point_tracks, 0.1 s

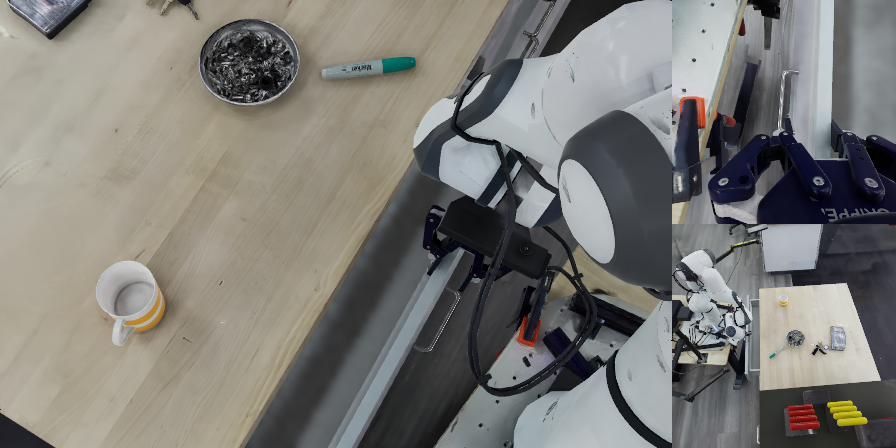R 157 71 1162, -31 65 69, -89 -46 3, 44. Camera 1057, 0 -37 -93
0: (486.6, 218.3, 1.079)
1: (469.3, 285.5, 1.161)
2: (428.3, 264.3, 1.163)

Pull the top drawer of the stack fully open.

0: (507.3, 229.7, 1.067)
1: (494.7, 297.7, 1.149)
2: (451.8, 277.7, 1.154)
